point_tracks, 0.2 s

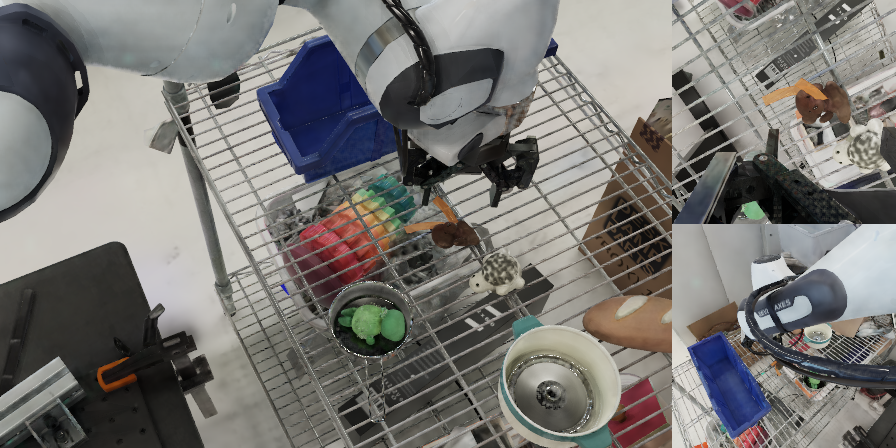R 142 -30 967, -1 52 85, 100 3 0, 76. Camera 904, 0 -53 -85
0: (474.9, 134.7, 0.865)
1: (417.6, 197.2, 0.967)
2: (500.2, 199.2, 0.967)

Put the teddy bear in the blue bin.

0: (477.7, 133.2, 0.869)
1: (421.3, 196.4, 0.972)
2: (503.8, 198.3, 0.971)
